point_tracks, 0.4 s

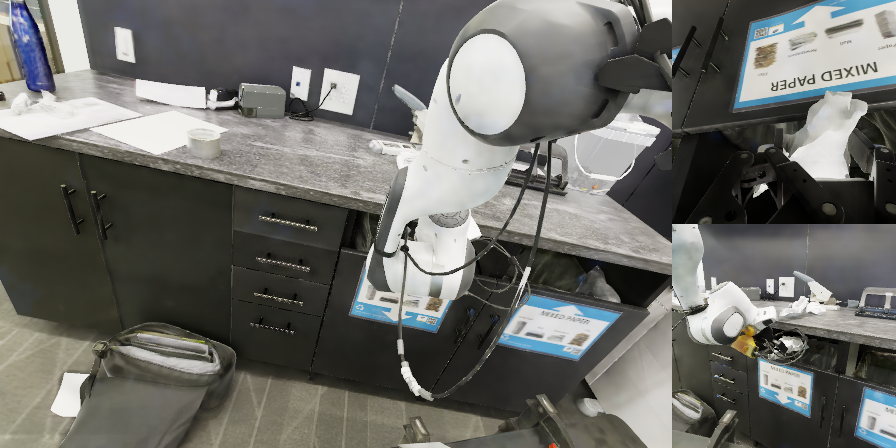R 243 97 860, 16 36 92, -90 -33 29, 65. Camera 372, 18 -82 -54
0: (433.1, 247.5, 0.750)
1: (444.1, 266.6, 0.848)
2: (412.5, 254.9, 0.872)

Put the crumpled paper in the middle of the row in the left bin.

0: (429.7, 242.5, 0.787)
1: (433.7, 252.4, 0.896)
2: (417.4, 247.6, 0.907)
